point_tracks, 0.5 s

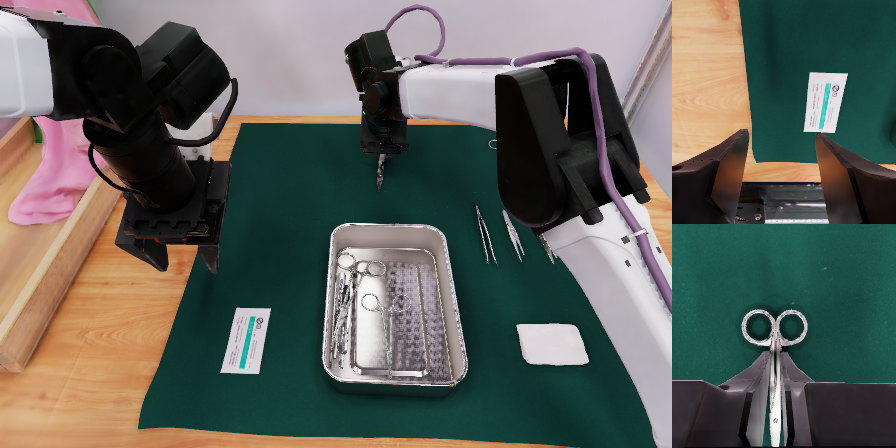R 84 -133 802, 10 -3 99, 99 7 -10, 9. L -166 39 500, 2 47 89, 100 1 -3, 56. Camera 494, -1 -71 -70
0: (382.5, 140.1, 0.683)
1: (374.3, 150.4, 0.804)
2: (390.5, 151.2, 0.801)
10: (147.2, 204.8, 0.394)
11: (222.2, 258.6, 0.499)
12: (156.2, 257.7, 0.501)

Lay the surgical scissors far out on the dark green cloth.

0: (382.6, 140.4, 0.681)
1: (369.4, 150.4, 0.803)
2: (395.7, 151.8, 0.798)
10: (147.2, 204.7, 0.394)
11: (222.3, 258.5, 0.499)
12: (156.2, 257.5, 0.501)
